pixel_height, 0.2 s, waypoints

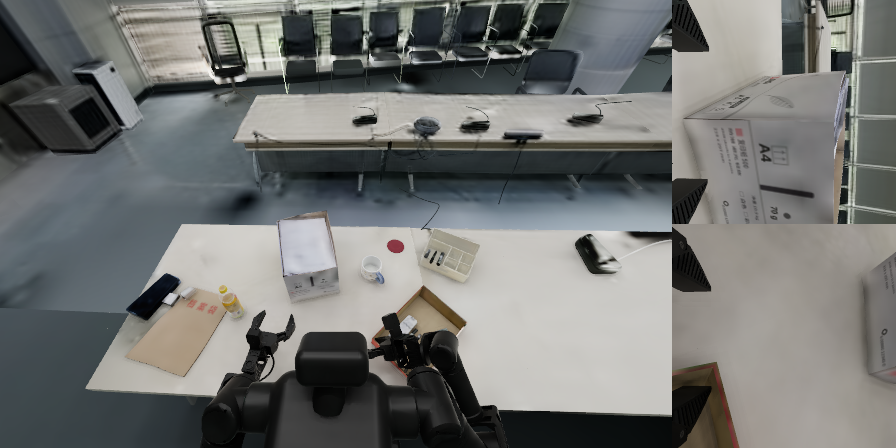R 95 1120 365, -55 78 30, 78 35 51, 87. L -257 1056 487, 17 25 95, 99 -2 -17, 108. Camera 1166, -2 74 67, 100 3 0

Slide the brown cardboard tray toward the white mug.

R352336048496504498501
